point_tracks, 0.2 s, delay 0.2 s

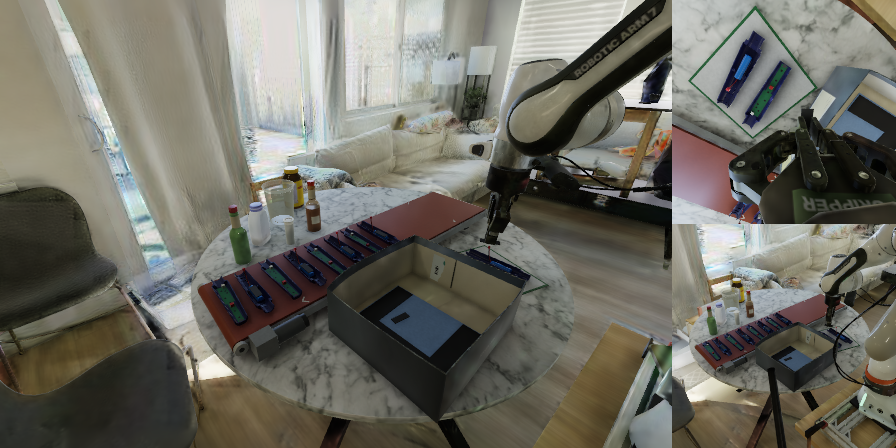R 346 29 680, 0 88 47, -36 44 -82, 13. Camera 510, -3 -89 -46
0: (505.2, 186.6, 0.623)
1: (490.7, 233.8, 0.693)
2: (491.6, 240.8, 0.666)

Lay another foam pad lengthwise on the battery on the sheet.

0: (513.8, 211.0, 0.721)
1: (503.6, 252.0, 0.783)
2: (500.6, 255.1, 0.771)
